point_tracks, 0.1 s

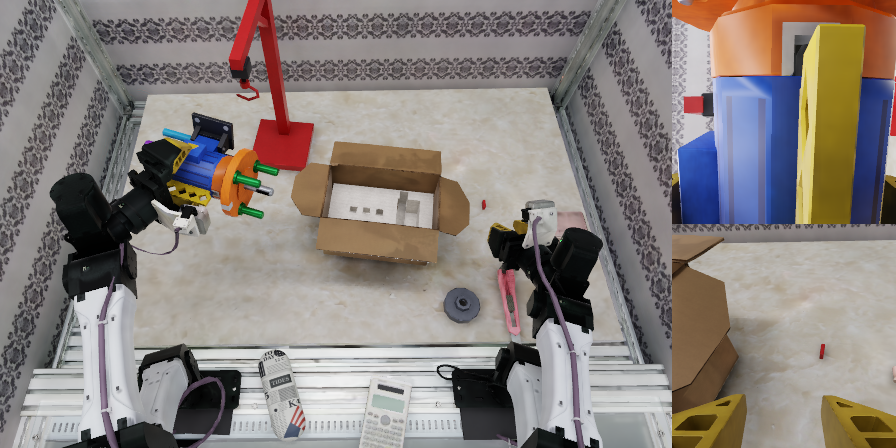R 330 6 908, -20 -57 80, 98 -12 16, 37. L -240 -90 775, 58 -63 51, -5 60 80, 86. Camera 956, -2 -49 -87
0: (541.9, 267.4, 0.812)
1: (494.1, 228.9, 0.903)
2: (521.2, 225.5, 0.912)
10: (130.5, 214.7, 0.714)
11: (195.7, 190.4, 0.817)
12: (182.6, 145.4, 0.732)

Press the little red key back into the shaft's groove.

0: (539.0, 257.7, 0.843)
1: (496.9, 219.4, 0.935)
2: (524.6, 216.2, 0.939)
10: (130.5, 214.7, 0.714)
11: (193.4, 182.6, 0.801)
12: (185.3, 154.8, 0.748)
